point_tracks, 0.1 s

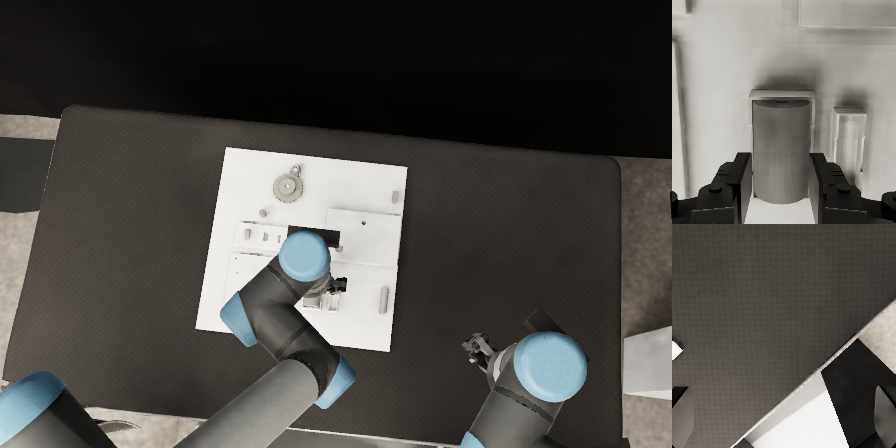R 241 234 1039, 1 28 96, 65 73 -22, 85. L -46 122 1324, 0 26 96, 99 11 -3, 29. Camera 1381, 0 -26 -97
0: (516.3, 375.1, 0.924)
1: (473.2, 353.6, 1.050)
2: (522.4, 408.3, 1.027)
10: (309.3, 276.1, 1.208)
11: (324.5, 289.7, 1.323)
12: (299.2, 286.7, 1.325)

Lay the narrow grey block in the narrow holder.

10: (329.4, 277.0, 1.211)
11: (342.9, 290.4, 1.326)
12: (317.6, 287.5, 1.327)
